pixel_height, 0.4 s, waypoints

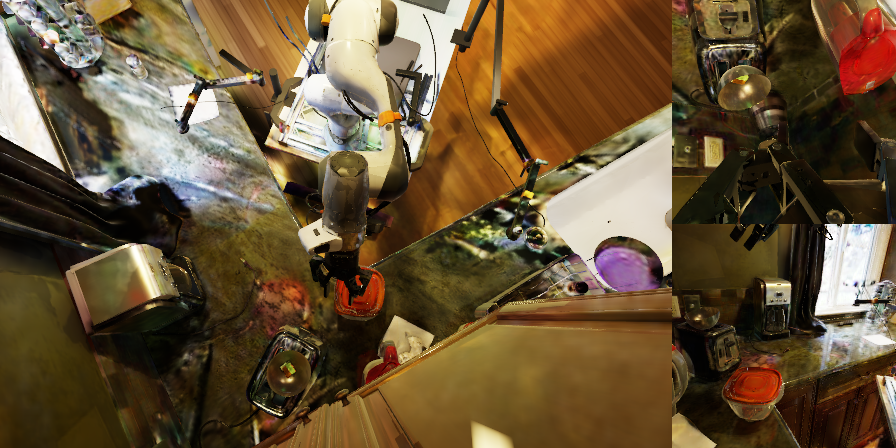R 7 929 48, -4 76 -65, 93 -21 -31, 52. Camera 1396, 0 97 23, 100 0 0

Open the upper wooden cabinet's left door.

R328325579463451515499
